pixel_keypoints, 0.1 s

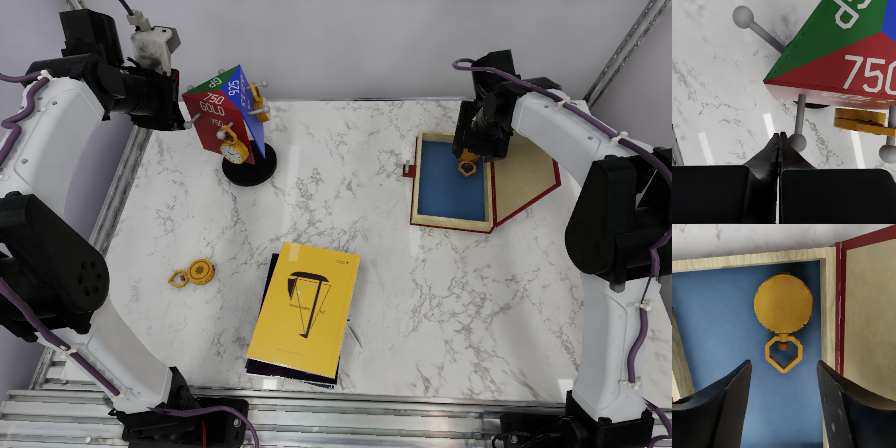R 293 -151 802, 16 -1 99, 97 18 -16, 52. L -289 -191 698, 22 -22 95, 96 21 -17, 0. Camera 704, -5 -48 -87

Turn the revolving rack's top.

R649378500621392500651399501 L310355482356354485347353484
